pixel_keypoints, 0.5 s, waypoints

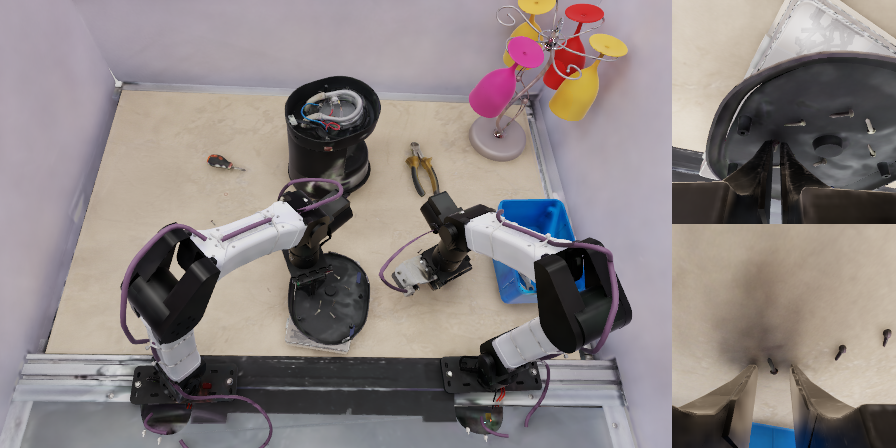R 253 99 1028, -4 46 89, -50 -78 38, 25. L -54 132 939, -6 47 88, 93 -29 22, 4. Camera 956, 5 -46 -88

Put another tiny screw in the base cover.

R625534501617581498604552501 L476564499479595498471599499
